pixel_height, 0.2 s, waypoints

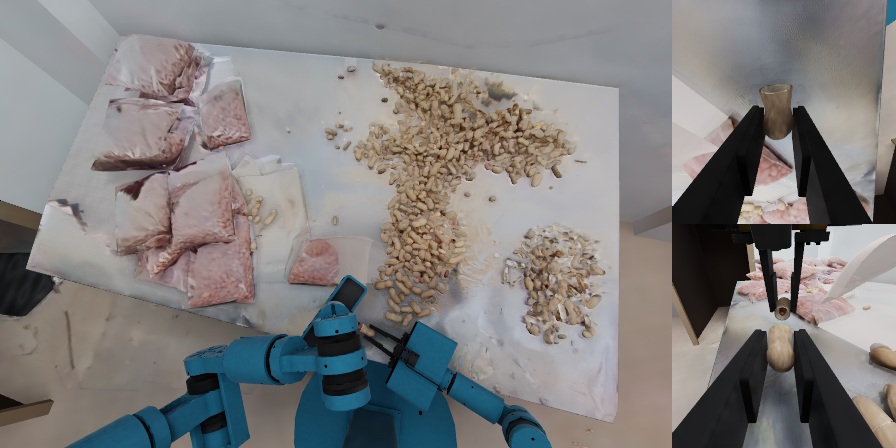R -24 708 -13, -86 10 51, 51 0 86, 17. L -108 699 39, -16 98 12, -61 0 -80, 18. Camera 751, -14 94 32, 99 14 0

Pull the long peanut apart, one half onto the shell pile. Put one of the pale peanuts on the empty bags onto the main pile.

R374331044500500500498 L333309052500493498497
